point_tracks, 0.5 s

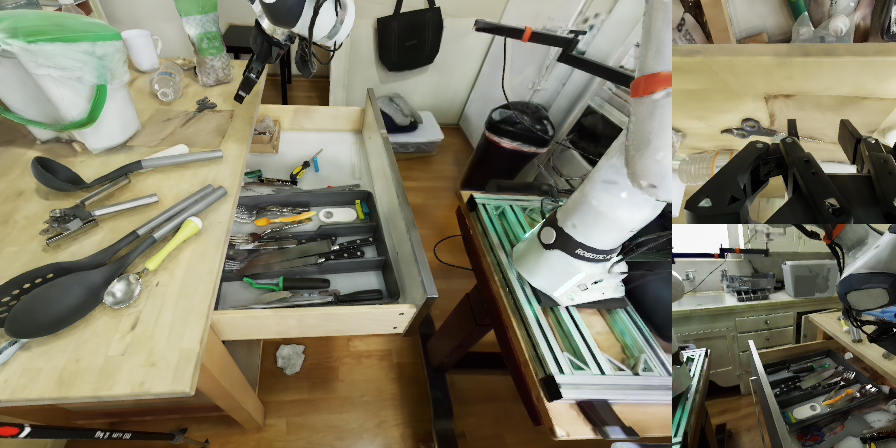R -228 -315 712, -61 51 60, 1 77 -64, 41. Camera 419, 5 -66 -75
0: (264.5, 50.3, 0.639)
1: (243.6, 87.3, 0.731)
2: (238.8, 99.7, 0.692)

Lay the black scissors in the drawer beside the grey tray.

0: (230.9, 35.0, 0.686)
1: (211.0, 70.0, 0.771)
2: (205.0, 79.9, 0.731)
